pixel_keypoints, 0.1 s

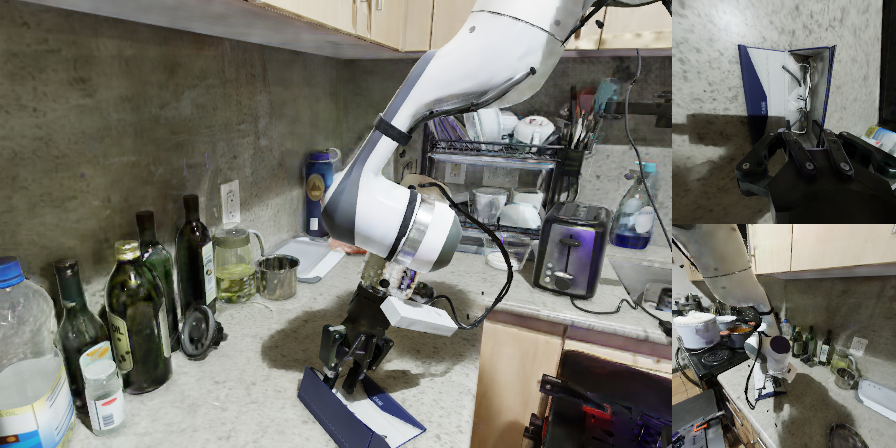R 5 253 657, -39 92 7, -73 -27 -63, 42. Camera 486, 2 -95 -32

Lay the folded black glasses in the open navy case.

R549591495534697495506693496
